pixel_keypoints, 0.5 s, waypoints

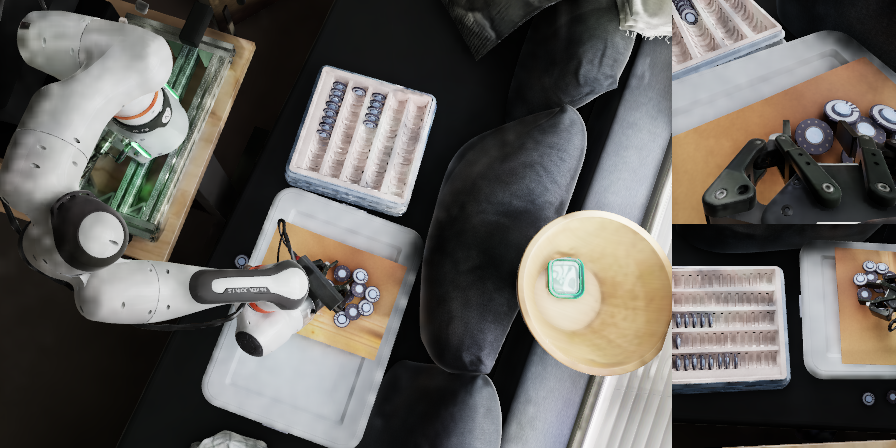R 14 121 1368, 56 -35 75, 65 75 -13, 53. Camera 1200, 0 -22 -98

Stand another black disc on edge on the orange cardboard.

R477605502502565499510580503
